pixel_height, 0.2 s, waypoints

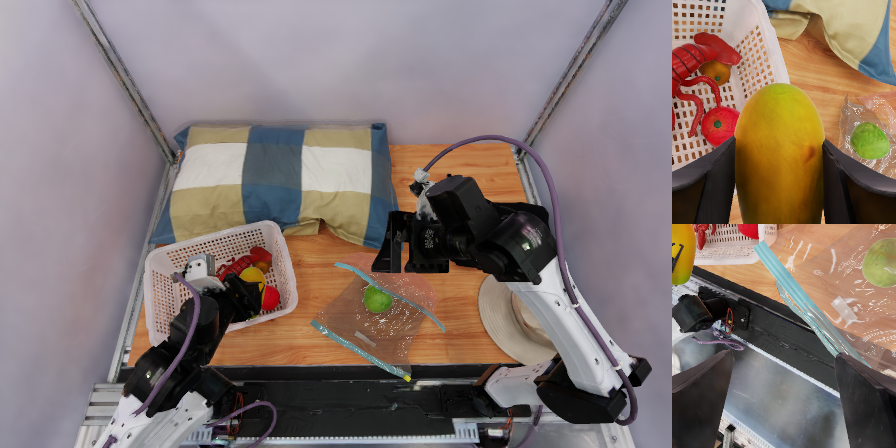R 100 638 284, -55 76 34, 84 51 21, 74. L -189 755 287, 19 39 90, 89 -45 0, 51. Camera 985, -1 87 50, 100 1 0

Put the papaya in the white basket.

R421273322498504483501 L235281226498497507477
